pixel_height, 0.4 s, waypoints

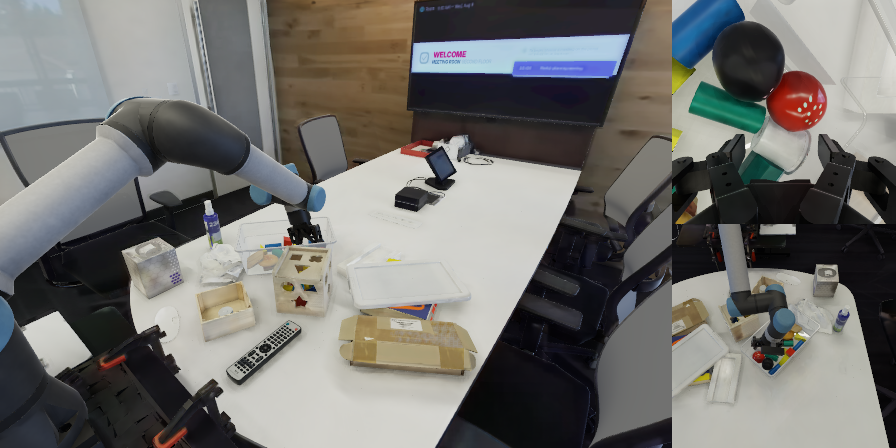R -97 598 964, 26 94 -24, 76 -35 -55, 65. Camera 651, 0 46 89, 100 1 0

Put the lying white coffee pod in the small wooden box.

R310252053500500500496
